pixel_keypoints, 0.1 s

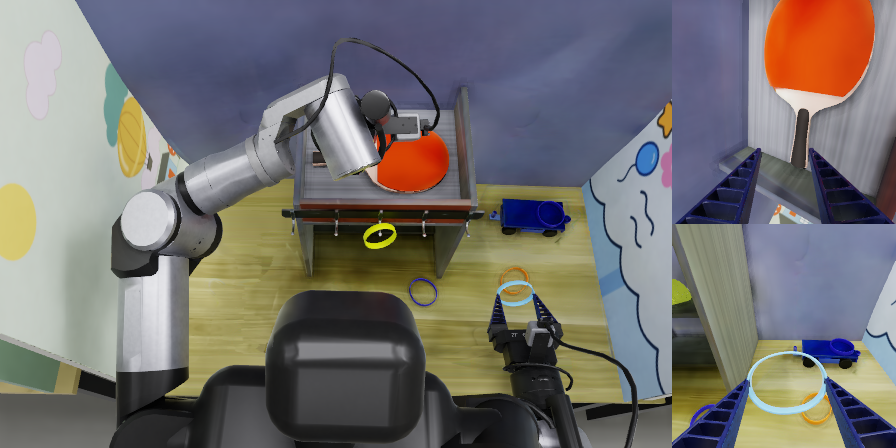R 361 147 1090, -1 -83 55, 100 -2 -1, 70. L 34 -148 957, 16 -9 98, 8 99 8, 46. Camera 1255, -2 -41 -91

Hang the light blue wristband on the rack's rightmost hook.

R670687481650593460676593460 L509367500520405500518345500
